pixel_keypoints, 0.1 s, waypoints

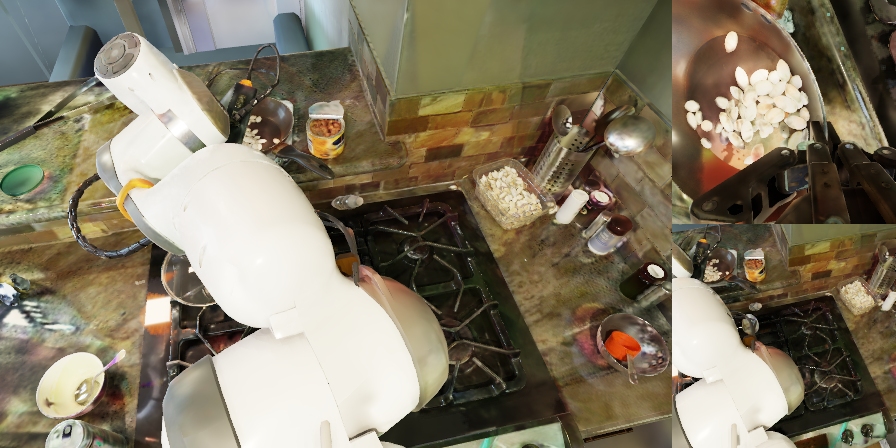R -220 -141 825, 15 20 97, -25 96 -16, 4. Camera 814, 0 -59 -81

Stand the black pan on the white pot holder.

R366359518394387516392399518
